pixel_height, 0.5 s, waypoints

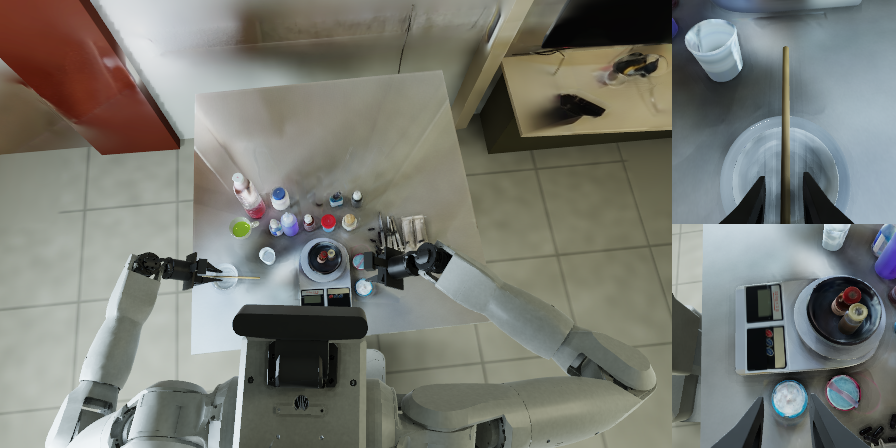R 94 1239 259, -67 75 -2, 2 5 100, 28. L -341 1374 282, 79 62 -2, -3 1 -100, 23. Camera 1426, 0 95 31, 100 0 0

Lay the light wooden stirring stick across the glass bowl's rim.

R369274187500500500502 L205272105500500500501
